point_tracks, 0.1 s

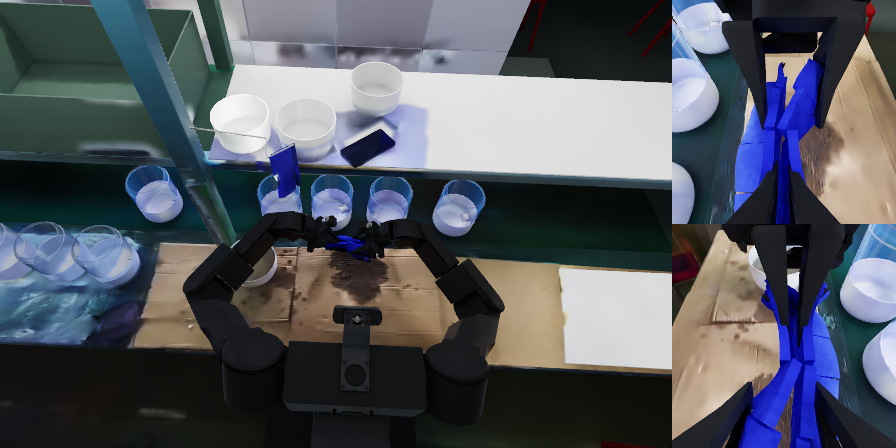R 57 70 1207, -83 27 48, 2 -85 53, 44. L 5 60 1208, 81 34 48, -4 85 -53, 7. Camera 1254, 2 -53 -85
0: (388.0, 236.5, 1.149)
1: (353.9, 255.4, 1.190)
2: (353.9, 237.5, 1.224)
10: (305.3, 230.3, 1.151)
11: (337.3, 246.7, 1.201)
12: (337.7, 239.2, 1.216)

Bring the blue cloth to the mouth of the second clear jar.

0: (388.6, 235.3, 1.151)
1: (354.6, 247.4, 1.205)
2: (354.7, 241.8, 1.216)
10: (305.4, 230.3, 1.151)
11: (337.4, 245.7, 1.203)
12: (337.6, 240.2, 1.214)
